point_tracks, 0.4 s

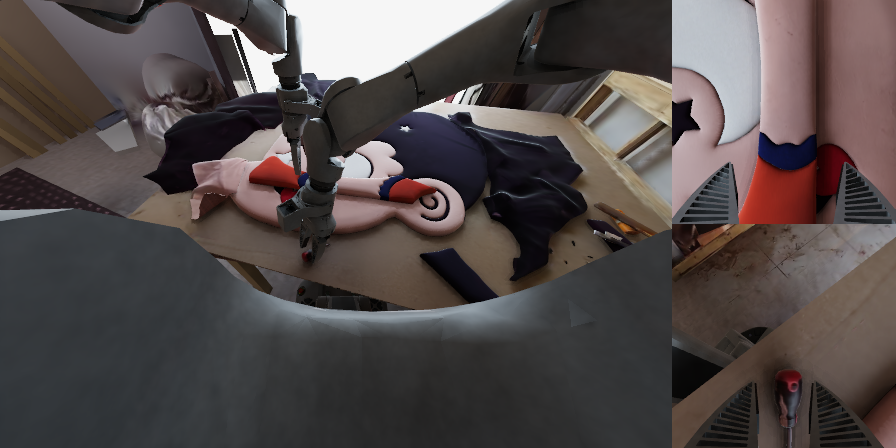R -79 82 578, -20 70 69, -59 -65 48, 55. L -120 -225 706, -1 59 80, -19 79 -59, 108. Base. Head 0 54. Camera 557, 0 -60 -80
0: (314.4, 223.5, 0.495)
1: (316.2, 261.0, 0.559)
2: (303.0, 242.9, 0.596)
10: (298.1, 129.7, 0.609)
11: (297.7, 173.3, 0.668)
12: (307.7, 152.1, 0.743)
base: (0.000, 0.000, 0.000)
head: (-0.001, 0.939)

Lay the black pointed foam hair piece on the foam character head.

0: (317.9, 200.7, 0.444)
1: (319.5, 245.0, 0.508)
2: (304.6, 226.0, 0.544)
10: (298.1, 129.8, 0.610)
11: (297.6, 173.4, 0.668)
12: (307.7, 152.2, 0.744)
